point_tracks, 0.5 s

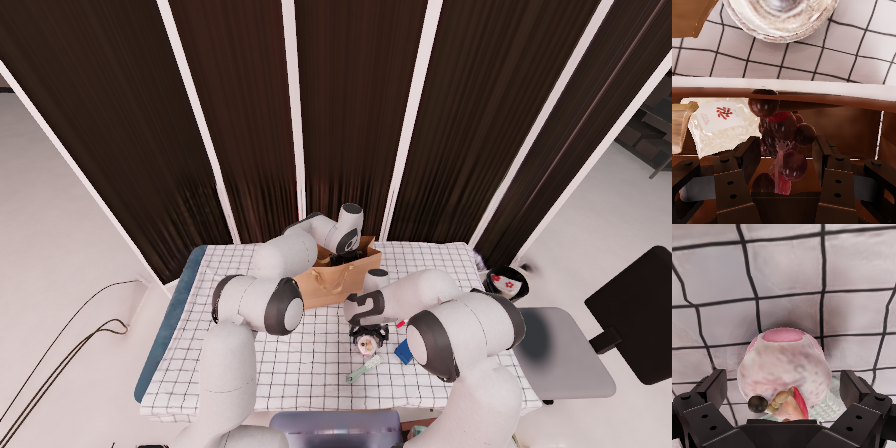R 121 460 1094, -6 91 41, 99 9 -5, 85. L 35 180 1199, -6 71 70, 97 -11 21, 41. Camera 1129, 3 -70 -71
0: (371.0, 319.8, 1.045)
1: (353.8, 342.4, 1.097)
2: (381.1, 345.5, 1.091)
10: (346.8, 248.2, 1.116)
11: (351.2, 265.9, 1.206)
12: (337.2, 268.0, 1.193)

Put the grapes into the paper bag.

0: (370.8, 320.3, 1.044)
1: (359.4, 343.4, 1.095)
2: (375.1, 345.2, 1.092)
10: (347.1, 248.3, 1.117)
11: (355.0, 265.4, 1.210)
12: (333.8, 268.5, 1.191)
